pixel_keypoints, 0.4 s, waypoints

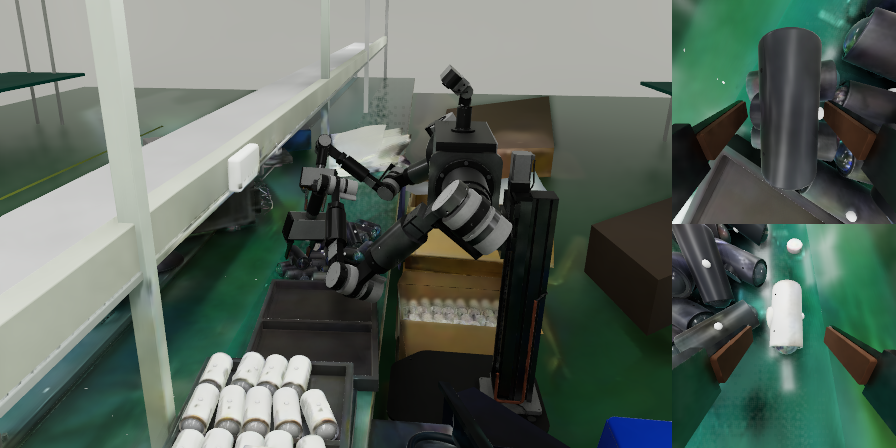R -87 -64 2363, -14 96 -26, -97 -8 21, 65. L -128 103 1961, -30 78 55, 89 2 46, 68. Camera 854, 0 -94 -34

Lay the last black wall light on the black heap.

R483434500488477501469475499 L472489491474532490453531493
